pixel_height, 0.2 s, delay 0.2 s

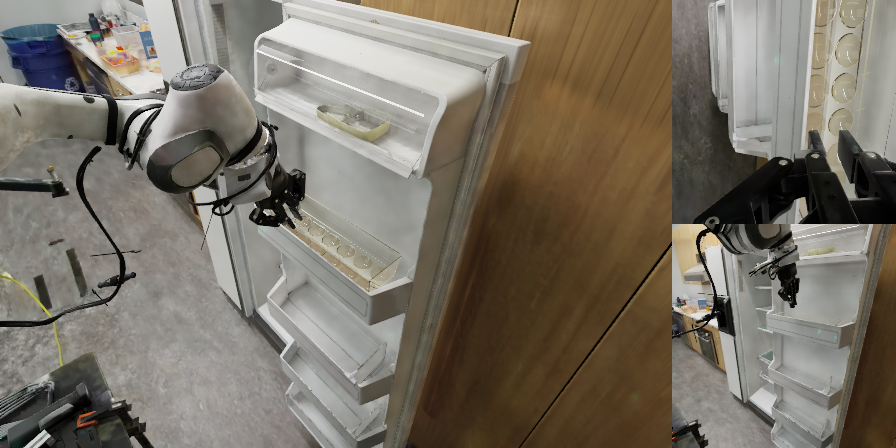R -87 494 603, 27 93 26, 64 -38 67, 17. Camera 974, 0 64 77, 100 0 0

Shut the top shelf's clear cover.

R310225453493503509500
